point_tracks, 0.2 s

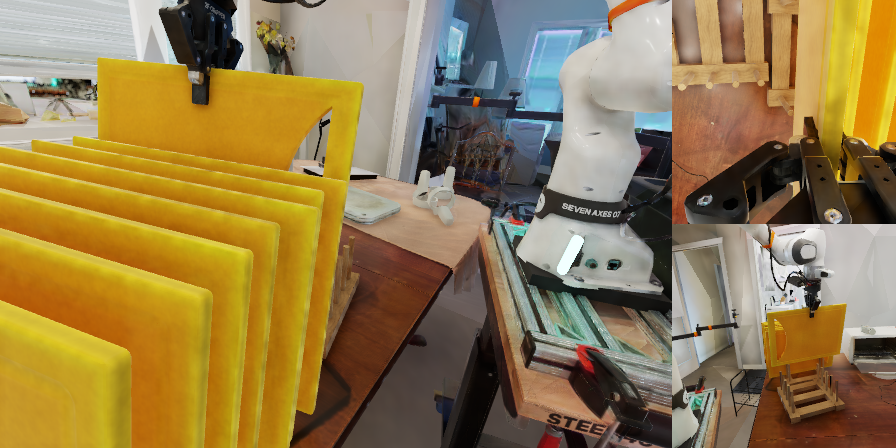R -175 -171 434, -13 96 24, -28 19 -94, 13. Camera 420, 7 -91 -41
0: (208.3, -5.3, 0.406)
1: (213.0, 98.2, 0.450)
2: (196.9, 93.9, 0.419)

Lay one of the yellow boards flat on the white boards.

0: (207.9, -35.7, 0.396)
1: (209.5, 71.9, 0.432)
2: (199.1, 67.9, 0.413)
